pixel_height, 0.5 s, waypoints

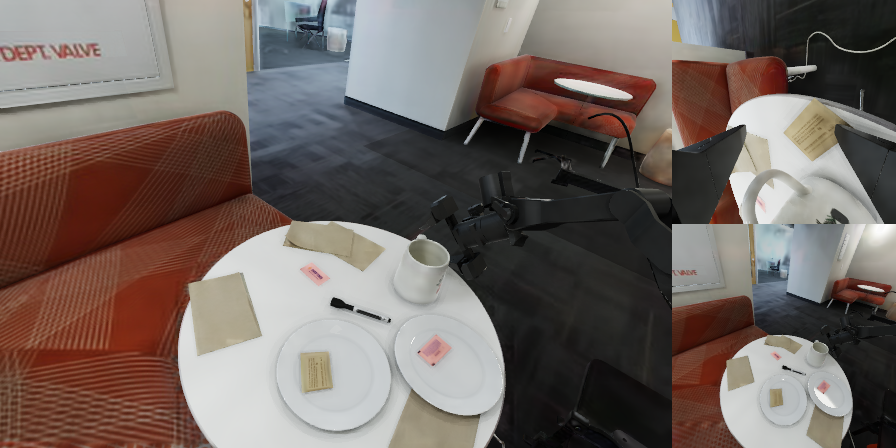R 287 477 596, -47 74 48, 53 67 -51, 84. Camera 522, 7 60 80, 99 -11 0

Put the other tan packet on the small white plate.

R442254039496502499502
